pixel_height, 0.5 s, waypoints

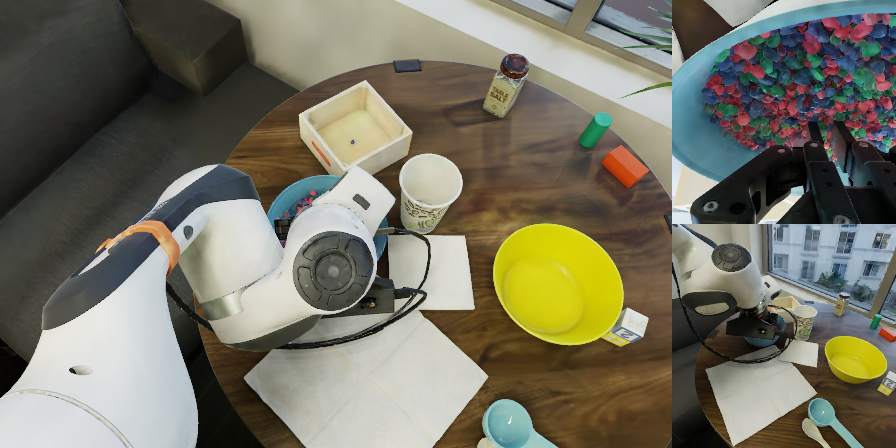R -11 699 367, -4 82 57, -100 1 -9, 15. Camera 742, 1 89 46, 100 -1 0

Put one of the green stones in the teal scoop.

R323218041500501501486
